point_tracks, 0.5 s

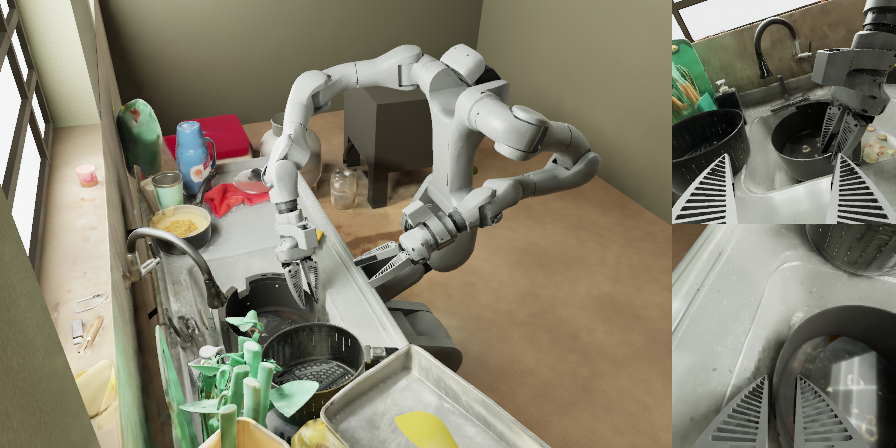R -71 199 1493, 21 97 14, -84 25 -49, 30. L 71 117 1388, -87 48 -6, -23 -31 92, 119. Camera 1107, 0 -83 -56
0: (298.6, 256.2, 1.476)
1: (316.8, 297.5, 1.505)
2: (300.2, 303.6, 1.481)
10: (408.4, 248.3, 1.395)
11: (357.7, 261.8, 1.452)
12: (373.8, 283.9, 1.324)

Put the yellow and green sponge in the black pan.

0: (298.3, 224.4, 1.457)
1: (322.8, 265.9, 1.492)
2: (290.3, 274.7, 1.452)
